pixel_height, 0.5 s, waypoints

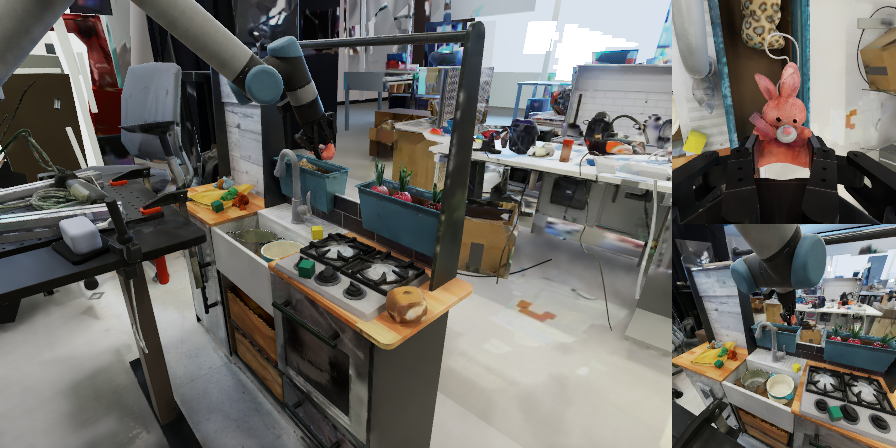R -31 225 1063, 33 91 26, 71 -42 57, 37. Camera 451, 0 39 92, 100 0 0

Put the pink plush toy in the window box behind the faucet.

R325153216498495500463
